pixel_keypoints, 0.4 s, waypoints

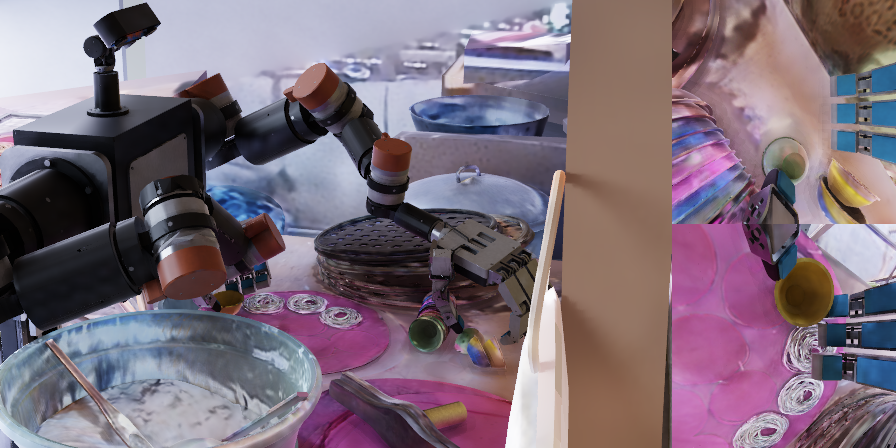R -204 139 2050, 21 94 27, -54 35 -77, 33, tips -98 -60 140, -103 -117 138, -73 -126 131, -40 -131 120. L 250 177 1928, 5 86 50, 98 6 -21, 61, tips -101 59 140, -111 133 142, -83 149 140, -54 161 136. Camera 825, 0 -95 -32

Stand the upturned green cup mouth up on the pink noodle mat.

R372527498399606501376628495t499498499i497496502m495492504r489480512 L648572501672662501622657501t501501499i501499500m500499500r500499500
